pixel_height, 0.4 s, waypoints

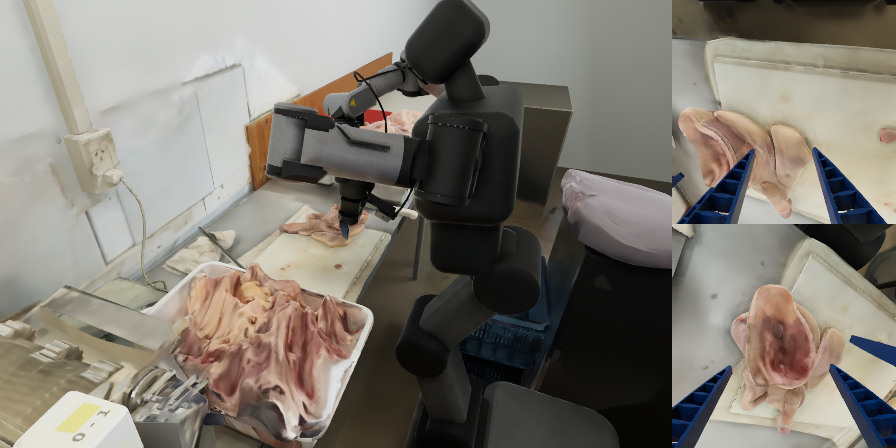R 22 584 1109, 2 97 -24, 7 -24 -97, 100. L 37 607 981, -2 96 28, -32 26 -91, 57. Camera 677, 0 52 86, 100 0 0

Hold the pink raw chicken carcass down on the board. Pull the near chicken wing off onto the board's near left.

R344212054500500500501 L351237036500500500499
